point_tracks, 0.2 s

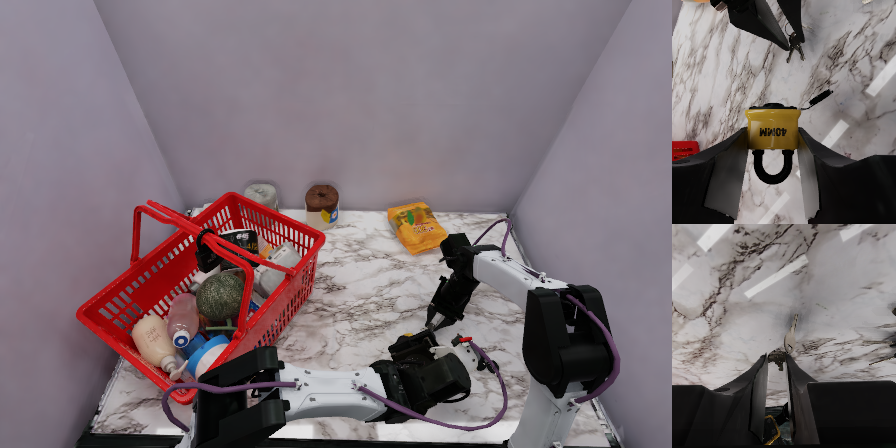R 250 251 845, -12 66 74, 83 48 -28, 17. L 168 278 743, 37 -20 91, 52 85 -2, 44. Camera 826, 1 -70 -72
0: (452.5, 299.6, 0.756)
1: (427.6, 318.4, 0.851)
2: (441.1, 326.6, 0.840)
10: (400.8, 382.0, 0.634)
11: (418.4, 360.3, 0.743)
12: (403.4, 335.8, 0.744)

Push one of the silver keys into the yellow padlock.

0: (452.8, 298.3, 0.759)
1: (430.8, 319.6, 0.850)
2: (439.2, 324.1, 0.844)
10: (400.7, 382.0, 0.634)
11: (416.7, 357.6, 0.743)
12: (405.0, 338.5, 0.744)
